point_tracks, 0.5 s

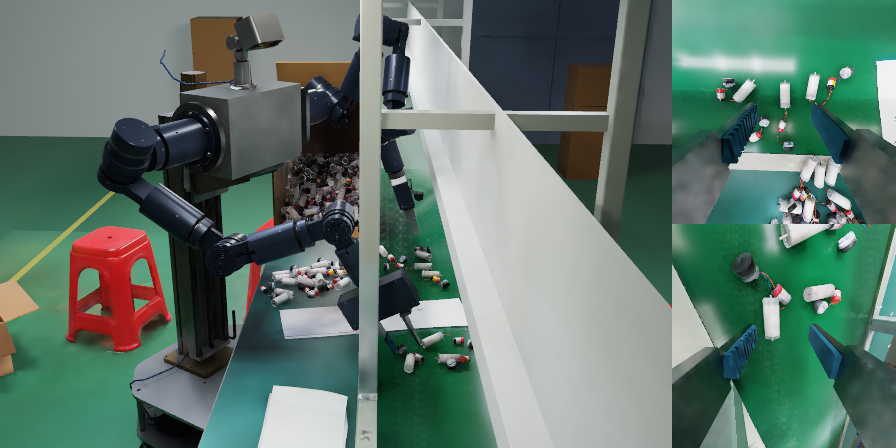R 152 263 1562, 49 83 28, 85 -40 -33, 51. L 227 6 2050, 34 89 31, -1 33 -94, 50. Camera 842, 0 -94 -34
0: (379.0, 300.3, 1.529)
1: (390.9, 349.3, 1.574)
2: (419.4, 338.2, 1.550)
10: (401.7, 188.4, 2.013)
11: (415.7, 230.1, 2.017)
12: (413.4, 221.9, 2.083)

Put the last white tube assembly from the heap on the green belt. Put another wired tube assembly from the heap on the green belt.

0: (379.1, 298.4, 1.527)
1: (391.0, 347.4, 1.572)
2: (419.4, 336.3, 1.548)
10: (398.8, 185.7, 2.011)
11: (412.9, 227.4, 2.015)
12: (410.7, 219.4, 2.081)
